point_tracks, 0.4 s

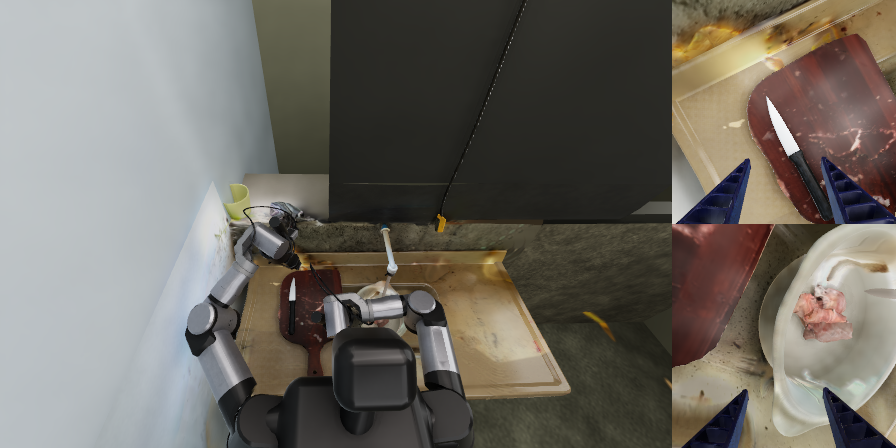R 98 404 1068, 30 39 87, 72 -69 6, 60. L -181 162 1048, 11 38 92, 93 29 -23, 59. Camera 1216, 3 -68 -73
0: (353.1, 322.9, 0.964)
1: (353.3, 332.2, 1.065)
2: (367.6, 317.9, 1.070)
10: (280.5, 257.3, 0.938)
11: (298.8, 268.7, 1.039)
12: (281.0, 262.1, 1.057)

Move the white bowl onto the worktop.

0: (350.7, 323.9, 0.966)
1: (352.6, 333.2, 1.066)
2: (366.3, 318.7, 1.070)
10: (280.5, 257.2, 0.938)
11: (298.9, 268.7, 1.038)
12: (280.8, 261.9, 1.057)
